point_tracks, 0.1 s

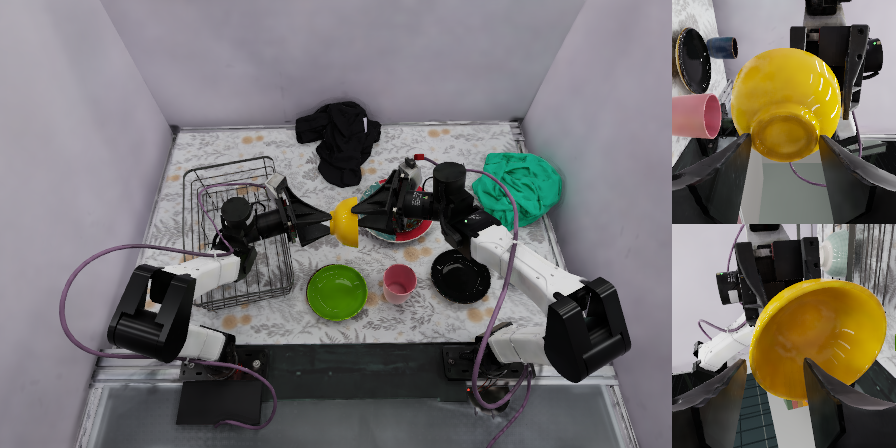R 51 -21 811, -93 -12 35, 24 52 82, 47. L -21 -5 851, 95 -29 13, -3 -51 -86, 55. Camera 960, -3 -51 -86
0: (418.4, 220.3, 0.770)
1: (357.3, 204.7, 0.784)
2: (363.4, 222.1, 0.839)
10: (272.8, 238.1, 0.835)
11: (325.3, 212.8, 0.818)
12: (327.1, 230.4, 0.883)

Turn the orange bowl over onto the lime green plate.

0: (413.0, 215.9, 0.762)
1: (351.9, 197.7, 0.773)
2: (357.6, 215.3, 0.830)
10: (272.8, 238.0, 0.834)
11: (325.8, 217.8, 0.836)
12: (326.6, 225.7, 0.865)
